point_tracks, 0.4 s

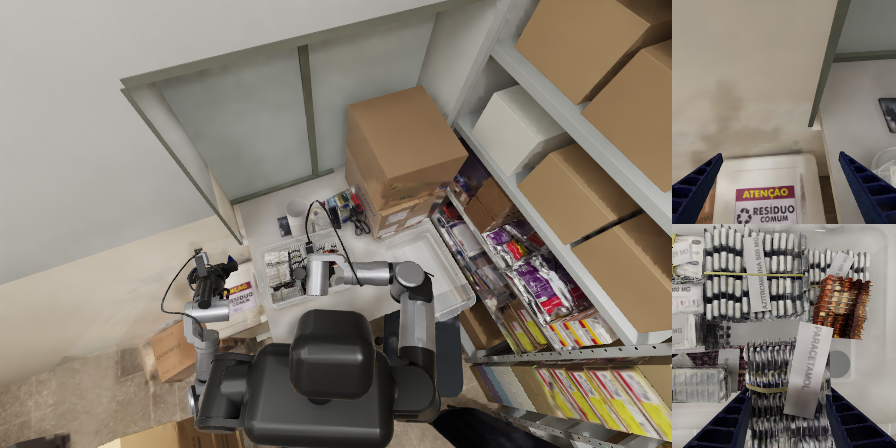R -72 194 1154, -9 11 99, 96 -26 12, 59. L -452 137 1115, -27 -47 84, 95 -28 15, 103. Camera 1277, 0 -43 -90
0: (318.5, 276.1, 1.036)
1: (307.5, 277.0, 1.150)
2: (327.2, 271.4, 1.159)
10: (212.5, 280.9, 1.014)
11: (231.6, 255.8, 1.124)
12: (198.3, 265.5, 1.106)

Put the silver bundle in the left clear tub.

0: (317.6, 276.2, 1.037)
1: (308.8, 276.4, 1.152)
2: (324.2, 272.0, 1.160)
10: (212.5, 280.9, 1.014)
11: (231.7, 255.8, 1.124)
12: (198.3, 265.5, 1.106)
